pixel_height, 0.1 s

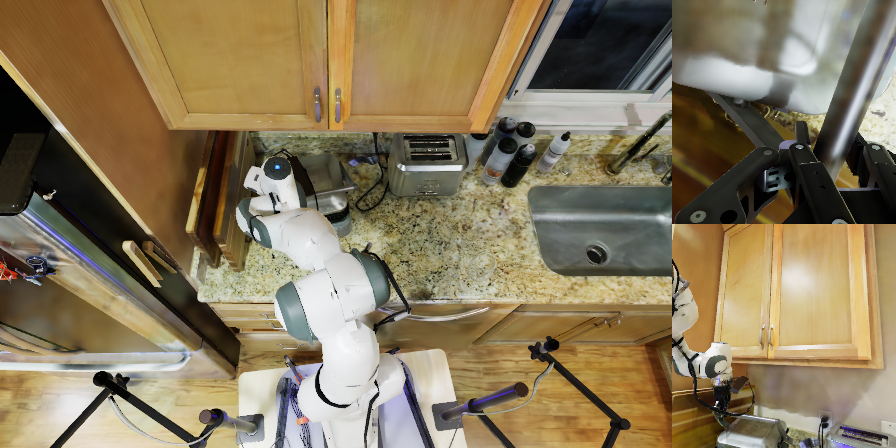R -197 1210 713, -16 96 25, 42 29 -86, 25. Camera 1438, 0 88 47, 100 0 0

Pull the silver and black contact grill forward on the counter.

R282204257502492492475
